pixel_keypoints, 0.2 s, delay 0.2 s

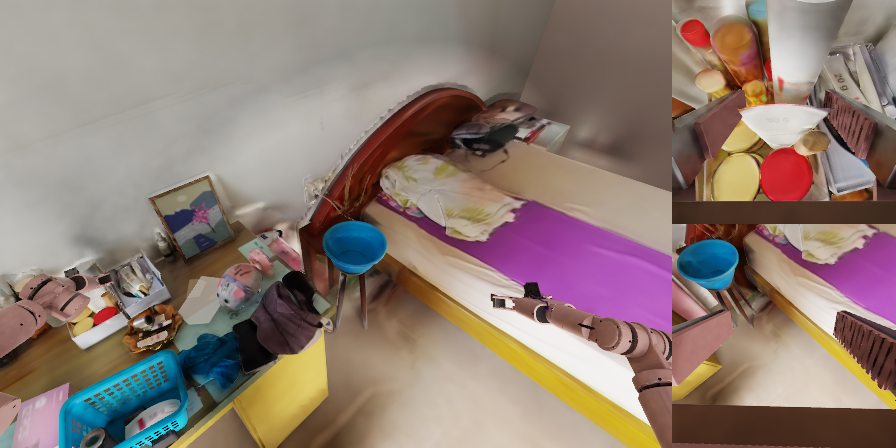R 466 197 866, 0 3 100, 100 -1 0, 81. L -719 190 943, -36 19 91, 83 -38 40, 67. Base. Camera 869, -1 -75 -66

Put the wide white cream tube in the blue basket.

R698623500 L242593497266588489249599507
